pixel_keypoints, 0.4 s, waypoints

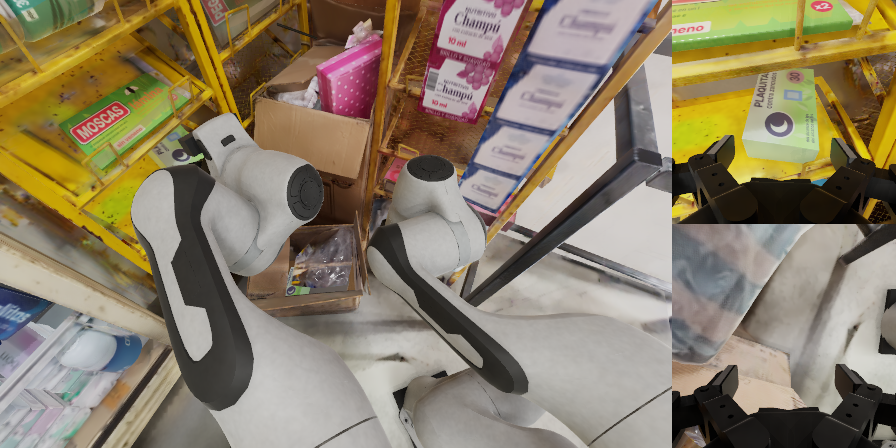R 145 91 699, 1 54 84, 36 78 -51, 85. L -277 -128 555, -73 -27 62, 63 -62 47, 85. Camera 952, 0 -54 -84

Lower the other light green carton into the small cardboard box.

L375412580371381566328421575
